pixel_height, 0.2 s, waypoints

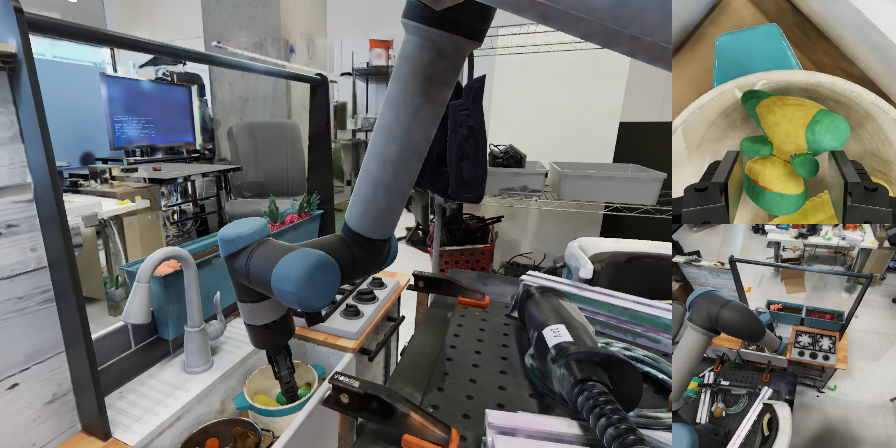R -81 435 575, 18 98 12, 31 6 -95, 41. Camera 502, 0 25 97, 100 0 0

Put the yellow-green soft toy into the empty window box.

R289389062500500500500
